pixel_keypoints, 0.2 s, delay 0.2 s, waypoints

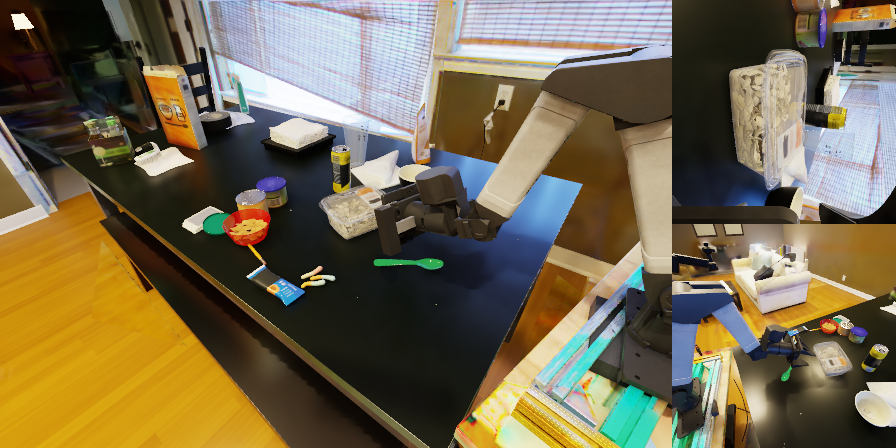R 155 -43 761, -47 -12 87, -24 -94 -26, 62. Camera 524, -5 -81 -58

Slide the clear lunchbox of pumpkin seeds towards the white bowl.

R606482507571498507565453509
